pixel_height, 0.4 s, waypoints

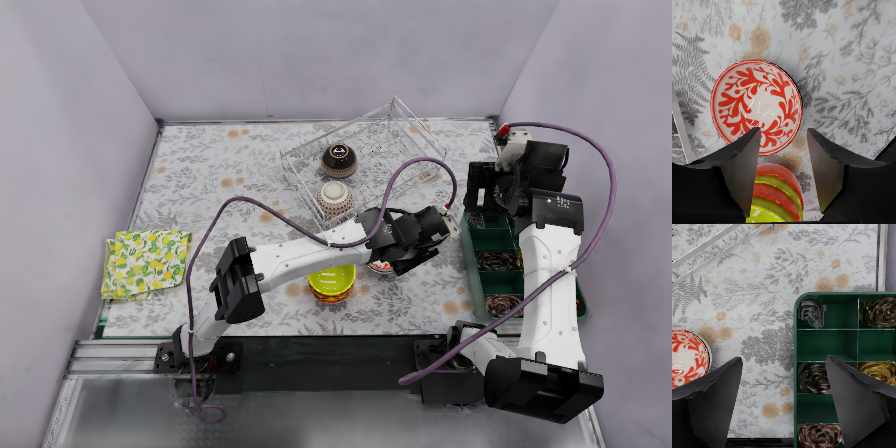R 311 637 412, -2 70 72, 100 1 2, 73. L 139 749 334, 37 85 38, 46 19 -87, 41. Camera 888, -1 88 48, 100 1 0

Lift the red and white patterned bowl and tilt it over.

R484198250500500500501 L398258123503509493499
